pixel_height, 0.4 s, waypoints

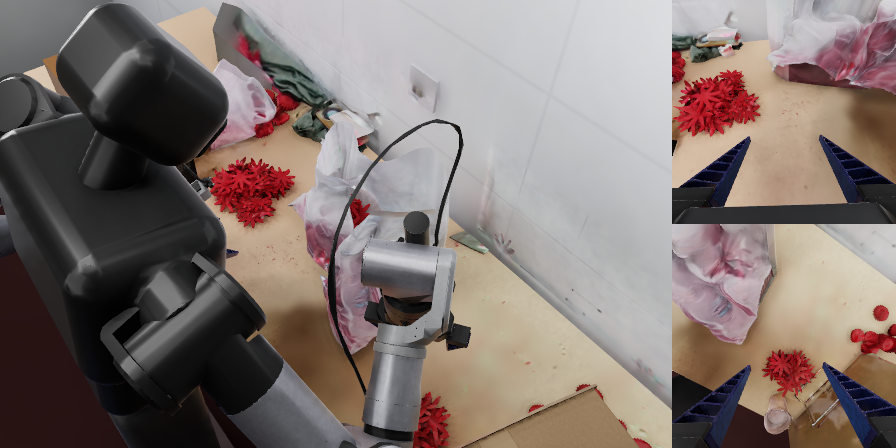R 140 961 579, 15 95 28, 94 -5 -34, 103. L -234 1044 877, 70 61 37, 47 -1 -88, 103. Camera 1141, 0 75 66, 100 0 0

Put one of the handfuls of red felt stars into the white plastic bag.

R405366151467479515500
